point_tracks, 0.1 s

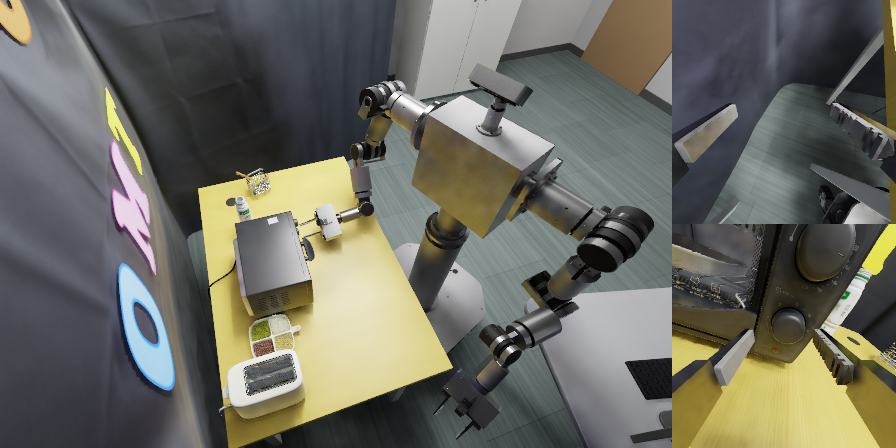R -138 28 1501, -95 32 -5, -32 -91 26, 51. L 343 610 1061, -56 80 22, -64 -58 50, 78. Base. Camera 1283, 0 -62 -79
0: (330.4, 221.7, 1.507)
1: (306.6, 238.0, 1.492)
2: (301.8, 223.1, 1.510)
10: (473.1, 395.9, 1.035)
11: (435.4, 409.5, 1.085)
12: (461.1, 437.2, 1.037)
base: (0.000, 0.000, 0.000)

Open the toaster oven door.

0: (333.2, 217.7, 1.472)
1: (308.8, 233.7, 1.465)
2: (305.4, 221.8, 1.496)
10: (473.2, 395.9, 1.034)
11: (435.4, 409.5, 1.085)
12: (461.1, 437.2, 1.037)
base: (0.000, 0.000, -0.001)
